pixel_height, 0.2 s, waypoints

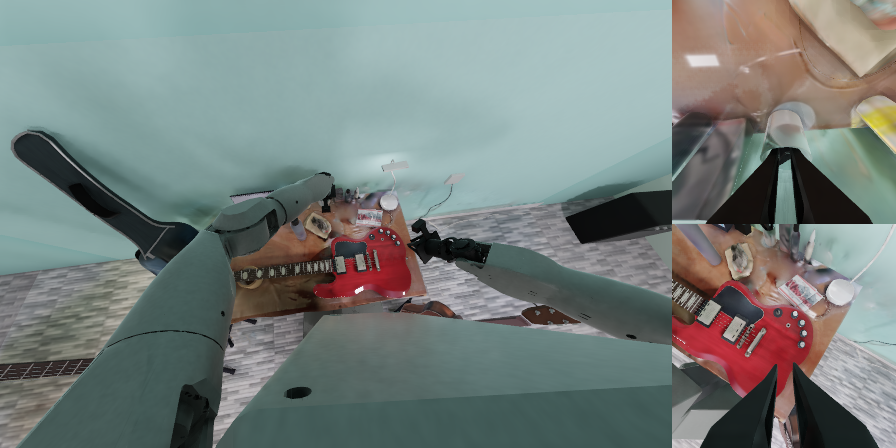R 295 680 209, -34 85 40, 77 1 64, 18. L -43 870 525, -1 97 23, -100 1 -7, 13. Base. Head 0 66. Camera 919, 1 92 39, 100 -1 0

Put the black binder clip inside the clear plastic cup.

R412244239500500500499 L326197048499500500487 B500500500
